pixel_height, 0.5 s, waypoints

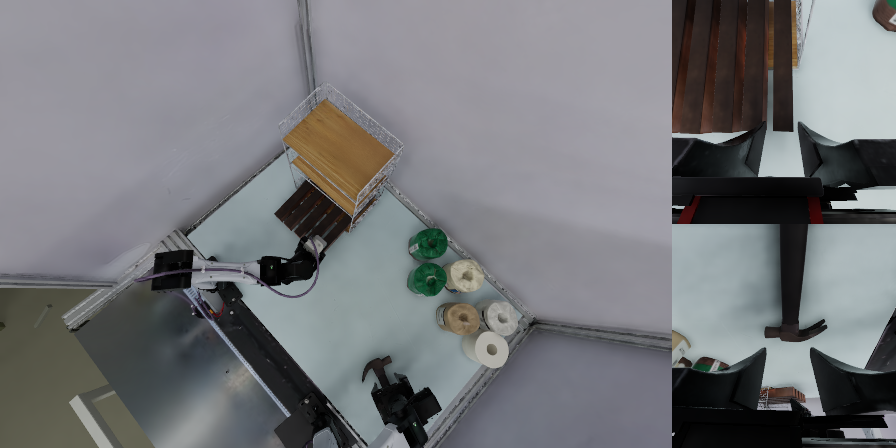R 167 1032 -266, 1 100 0, -91 1 -41, 66. L -65 1036 167, 56 54 63, 74 1 -67, 46. Camera 1124, 0 97 24, 100 0 0

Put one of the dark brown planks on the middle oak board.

R384379022500502500483 L324244060500501501501
